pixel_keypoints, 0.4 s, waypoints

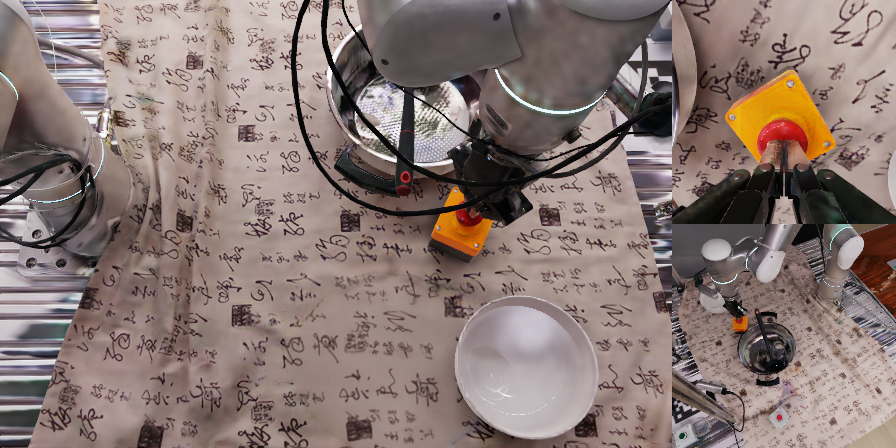R 189 -23 786, 1 36 93, 54 78 -31, 1. Camera 832, 0 -36 -93

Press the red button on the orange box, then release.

R657419509631471507638484509
